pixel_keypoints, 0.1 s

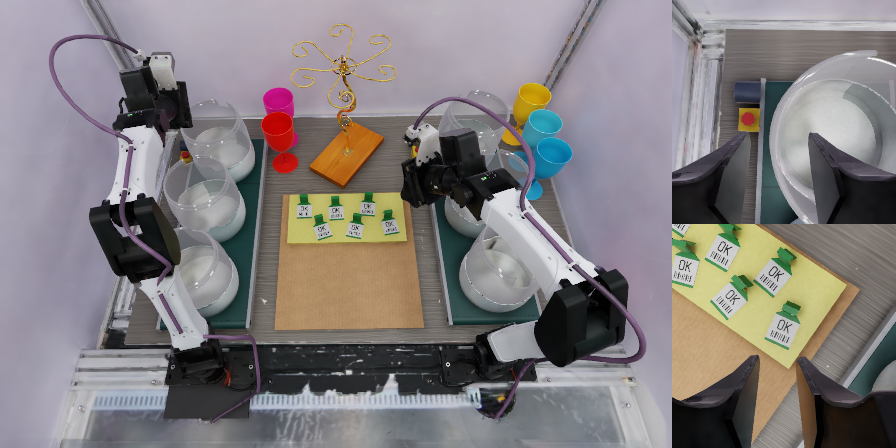R 163 -74 908, -48 -17 86, 82 -45 36, 29. L -381 -267 989, -5 -48 88, 100 -3 4, 41. Camera 955, -2 -49 -87

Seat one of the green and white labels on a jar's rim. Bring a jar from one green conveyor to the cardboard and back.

R586451561543465548552447547 L324344498351322495327320492
